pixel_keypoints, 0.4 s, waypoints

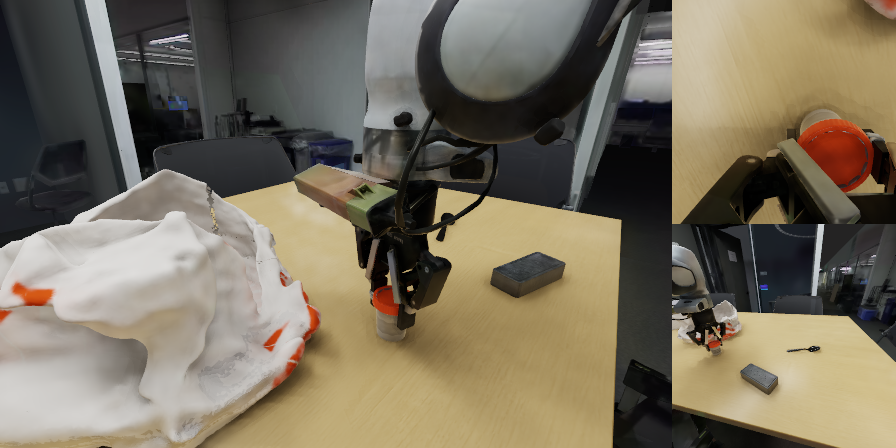R 69 105 408, -1 93 36, -50 -31 81, 50. Camera 281, 1 -93 -36

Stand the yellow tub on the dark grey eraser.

R575438460574593505557576428
